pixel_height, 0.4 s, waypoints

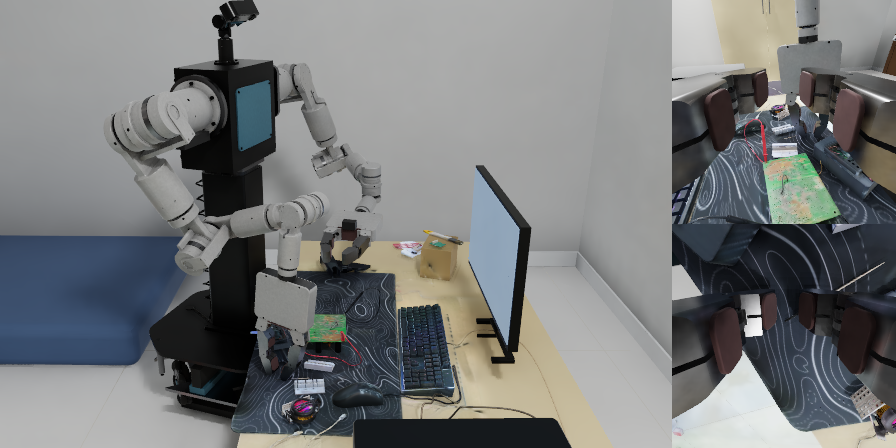R -149 950 1461, -9 100 3, 86 10 -50, 34. L -2 704 1658, -27 8 -96, -96 4 27, 45. Camera 962, 0 34 94, 100 0 0

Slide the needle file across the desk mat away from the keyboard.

R276373012500500500499 L335258255500500500501
